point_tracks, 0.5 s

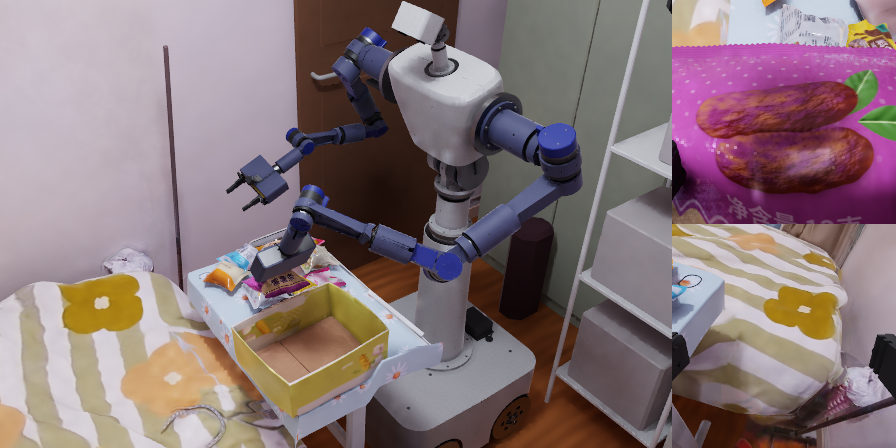R -312 -81 2225, -77 60 -22, -62 -64 45, 82. L -161 133 1790, -30 49 82, 81 -33 49, 63. Camera 1315, 0 -83 -56
0: (267.8, 176.5, 2.251)
1: (247.0, 208.7, 2.202)
2: (229.0, 188.7, 2.248)
10: (284.2, 255.0, 1.691)
11: (286.9, 270.2, 1.810)
12: (259.1, 282.1, 1.770)

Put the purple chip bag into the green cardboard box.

10: (292.0, 297.5, 1.660)
11: (293.7, 310.5, 1.778)
12: (266.6, 323.3, 1.739)
